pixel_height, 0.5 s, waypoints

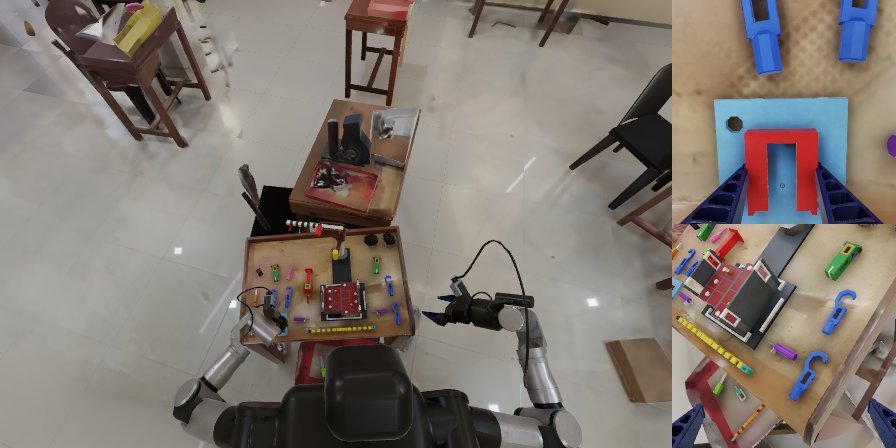R 319 1111 305, -68 63 38, 70 39 60, 103. L -270 1319 286, -2 96 28, 100 -1 9, 44. Camera 1338, -2 87 50, 100 2 0

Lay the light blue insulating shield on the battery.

R432305227500500500500 L275322060500500500456
